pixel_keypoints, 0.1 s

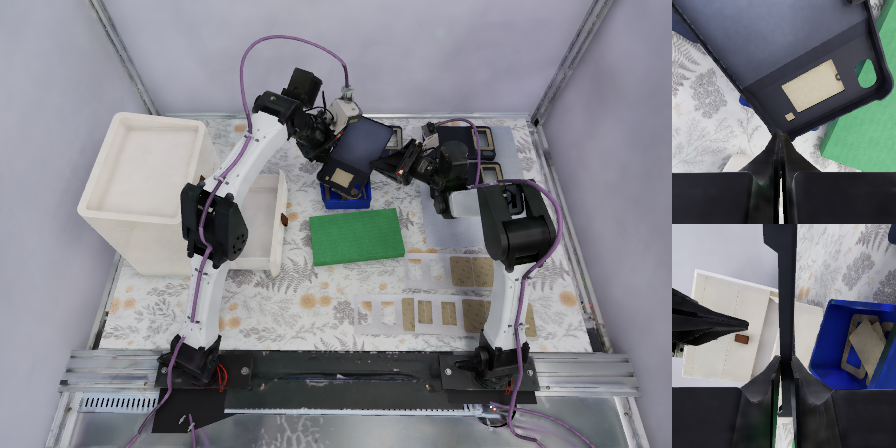R 99 -149 1029, -81 -45 36, 27 26 93, 9. L -26 -160 1001, 52 15 84, 46 78 -43, 0. Camera 951, -1 -51 -86

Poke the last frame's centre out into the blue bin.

R583437499541401502542405494 L463384510494416507490407507
